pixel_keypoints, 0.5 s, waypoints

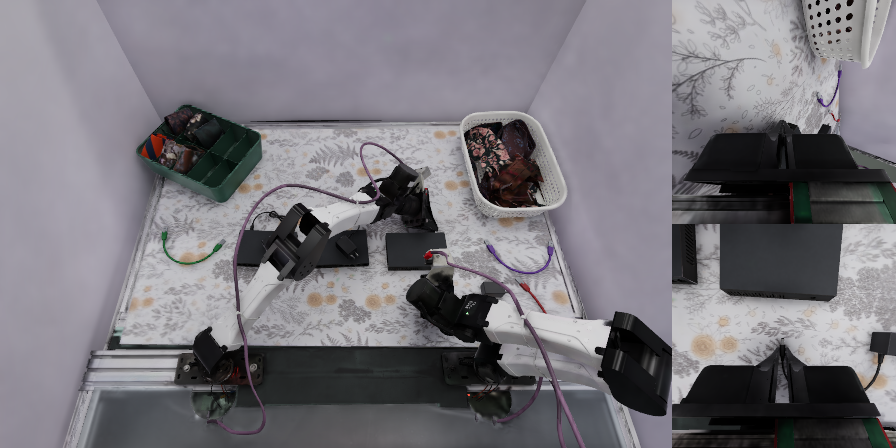R 224 182 975, -3 -24 97, 100 -7 2, 9. L 268 5 1081, 81 17 56, 58 -10 -81, 0. Camera 950, -2 -52 -85

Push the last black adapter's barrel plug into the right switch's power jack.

R610634489593601491600600490 L566494499600505499595506499
